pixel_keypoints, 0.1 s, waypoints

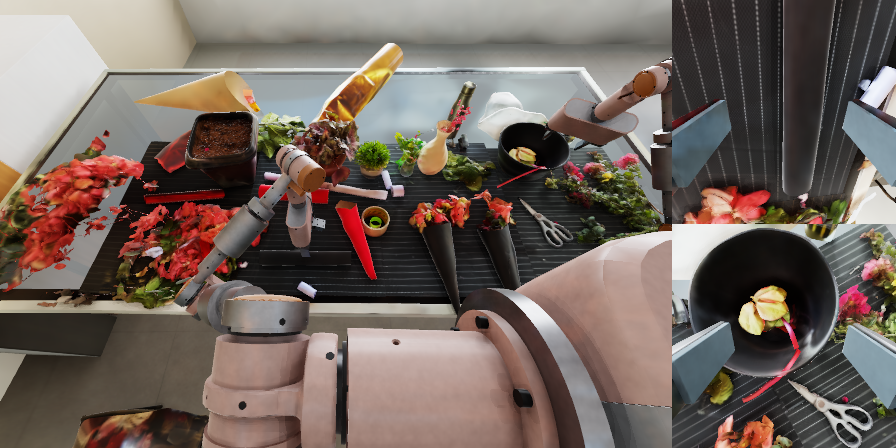R 653 -242 770, 27 6 96, 86 44 -27, 77. L -84 48 760, 3 62 79, 0 79 -62, 78. Camera 757, -1 -50 -87

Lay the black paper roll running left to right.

R752348500705365502745385498 L470468492474533492476491493
